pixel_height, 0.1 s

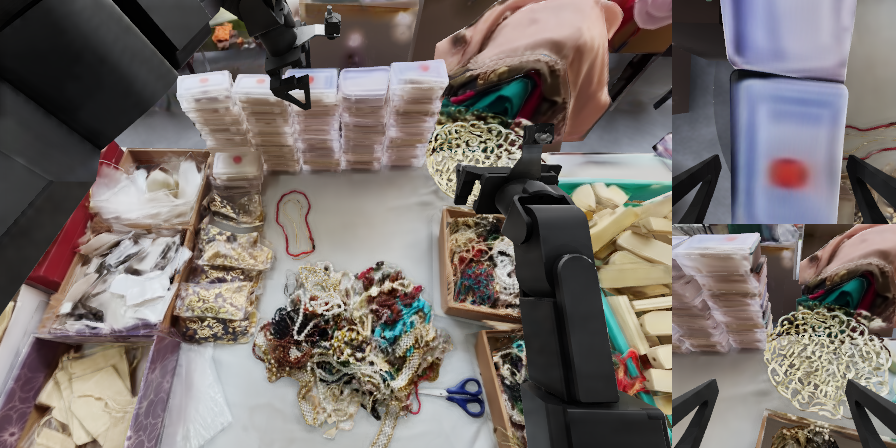R 257 398 336, 0 41 91, 100 0 0, 99. L -65 370 528, 33 94 10, 4 10 -99, 99. Base. Camera 612, -1 87 50, 100 1 0

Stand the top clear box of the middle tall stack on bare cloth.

R490169214500500500500 L306085242 B500500500
